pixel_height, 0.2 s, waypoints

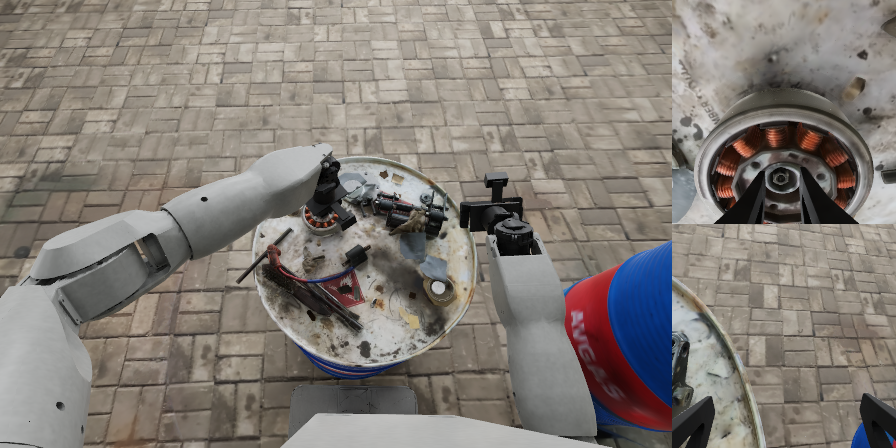R 365 726 421, 12 63 77, 99 -17 -2, 89. L -35 775 426, 0 100 -1, -80 0 -60, 21. Base. Head 0 64. Camera 834, -1 89 45, 100 1 0

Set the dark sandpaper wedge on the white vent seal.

R483204108500500500500 L329212079500501501506 B500500500 E500501
